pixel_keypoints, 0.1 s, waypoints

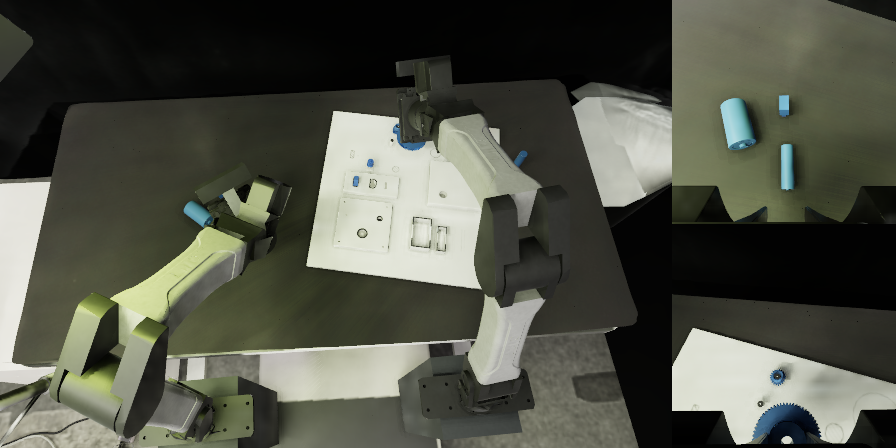R 159 -186 931, -8 -30 95, 99 -14 4, 30. L -180 10 892, -40 -26 88, 83 -51 23, 32. Camera 877, -1 -40 -92

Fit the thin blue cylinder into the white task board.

R583368508563362508571359507 L423530502420489501394511500
